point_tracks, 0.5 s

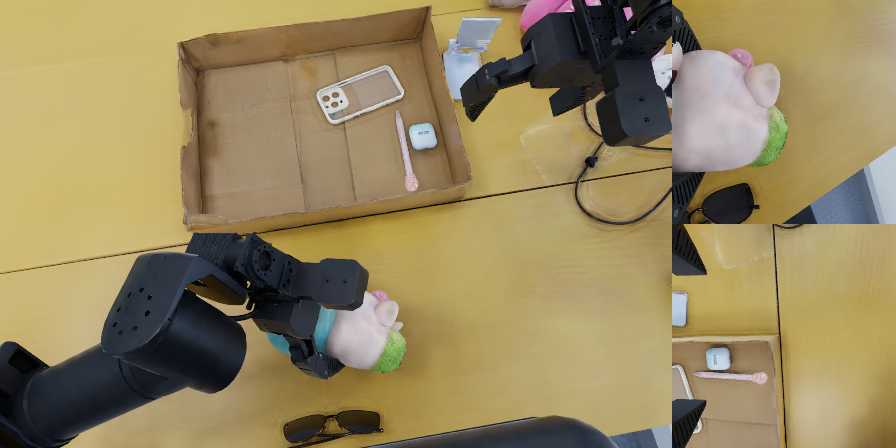R 227 -144 645, -10 24 96, -99 9 -13, 108. L 14 149 680, 47 41 79, -21 91 -35, 87. Camera 769, 0 -34 -94
0: (555.3, 65.3, 0.529)
1: (551.3, 112.8, 0.653)
2: (460.8, 118.4, 0.636)
10: (301.5, 306.3, 0.586)
11: (337.9, 368.5, 0.662)
12: (353.6, 293.1, 0.699)

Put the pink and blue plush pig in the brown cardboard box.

0: (555.3, 65.3, 0.529)
1: (551.5, 112.8, 0.653)
2: (460.9, 118.4, 0.637)
10: (300.1, 245.8, 0.573)
11: (342.5, 298.1, 0.658)
12: (349.7, 251.3, 0.681)
